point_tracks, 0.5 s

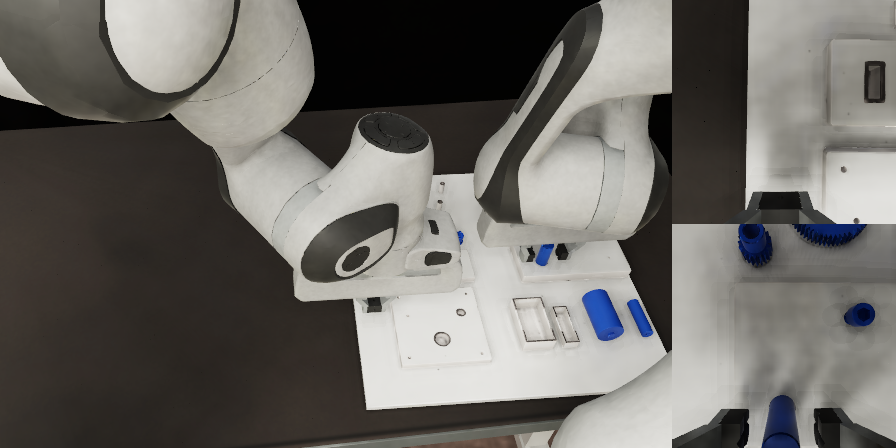R 282 38 873, -2 68 74, 100 -5 8, 37. L 48 101 826, -3 67 74, 100 -5 8, 0. Camera 708, 2 -67 -74
0: (571.4, 188.6, 0.785)
1: (525.2, 253.6, 0.871)
2: (565.9, 251.2, 0.875)
10: (380.9, 242.3, 0.737)
11: (381.4, 303.0, 0.826)
12: (365.9, 304.0, 0.825)

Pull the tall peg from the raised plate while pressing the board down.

0: (571.4, 188.6, 0.785)
1: (538.4, 252.8, 0.872)
2: (552.8, 252.0, 0.874)
10: (381.4, 247.5, 0.747)
11: (381.9, 306.9, 0.837)
12: (366.5, 307.7, 0.835)
